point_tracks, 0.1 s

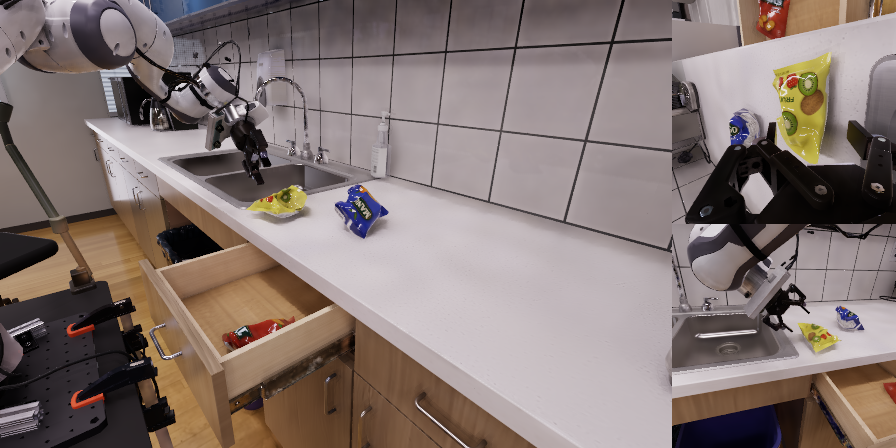R -196 -134 972, 45 83 -33, -39 51 77, 74. Camera 339, 1 -92 -38
0: (247.5, 141.2, 1.011)
1: (268.0, 163.6, 0.936)
2: (259.8, 185.0, 1.008)

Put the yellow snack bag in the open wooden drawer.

0: (253.1, 150.1, 1.006)
1: (274.1, 173.5, 0.930)
2: (265.4, 194.2, 1.003)
